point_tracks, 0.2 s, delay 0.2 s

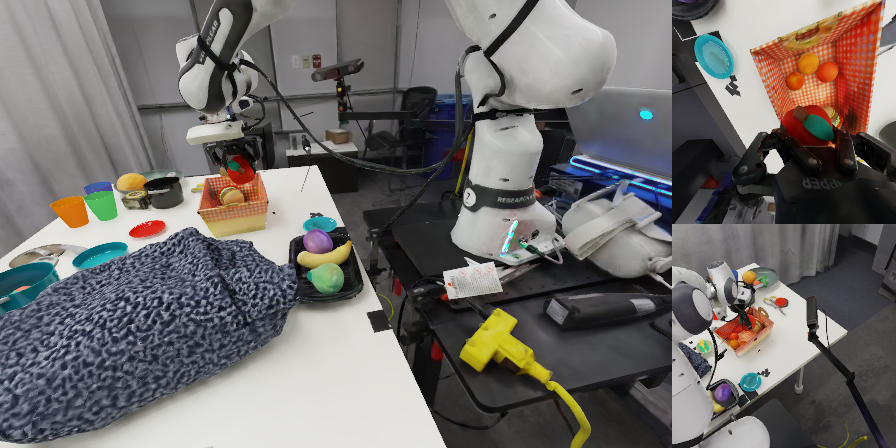R -278 -152 872, 12 74 66, -99 11 6, 69. Camera 418, -3 -88 -48
0: (227.4, 134.6, 0.793)
1: (256.9, 170.8, 0.869)
2: (227.8, 174.5, 0.875)

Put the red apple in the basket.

0: (221.3, 158.7, 0.804)
1: (244.4, 192.0, 0.887)
2: (228.8, 193.8, 0.889)
